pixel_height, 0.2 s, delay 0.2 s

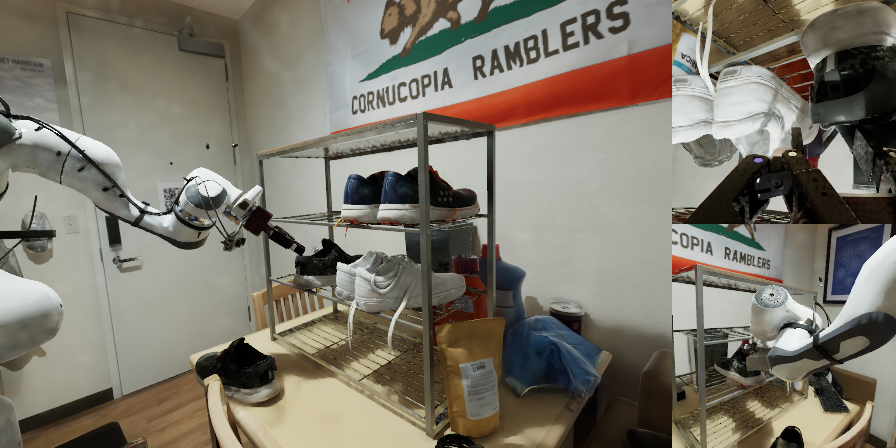R -109 171 891, 78 63 4, -9 6 99, 42. Camera 514, -1 12 99, 100 6 0

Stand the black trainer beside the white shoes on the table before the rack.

R312257321500500496501
